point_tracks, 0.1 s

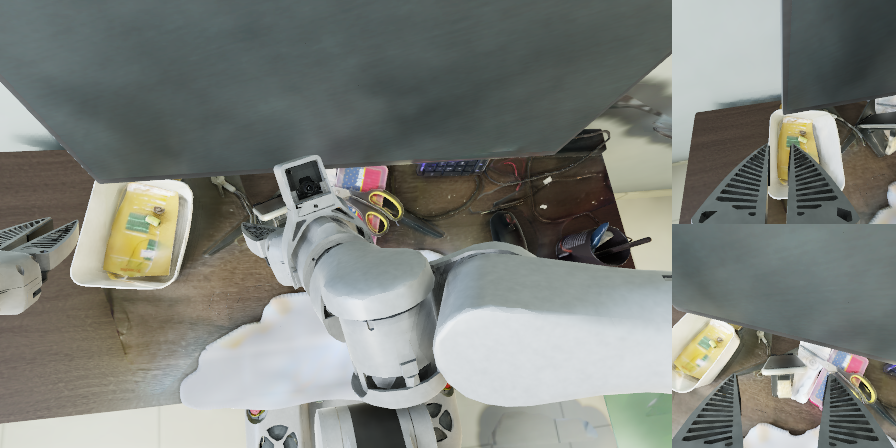R -63 -12 588, -29 -22 93, 92 -33 21, 111. L -359 7 555, -4 -32 95, 99 11 7, 25. Camera 772, 11 -29 -95
0: (310.0, 237.1, 0.476)
1: (243.6, 231.7, 0.575)
2: (333.8, 200.2, 0.602)
10: (-9.4, 267.6, 0.441)
11: (76.2, 231.0, 0.557)
12: (39.7, 227.3, 0.553)

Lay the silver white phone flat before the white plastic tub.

0: (309.1, 236.1, 0.486)
1: (242.6, 232.6, 0.583)
2: (331.7, 199.3, 0.611)
10: (-9.3, 267.5, 0.441)
11: (76.8, 230.9, 0.557)
12: (39.4, 227.1, 0.553)
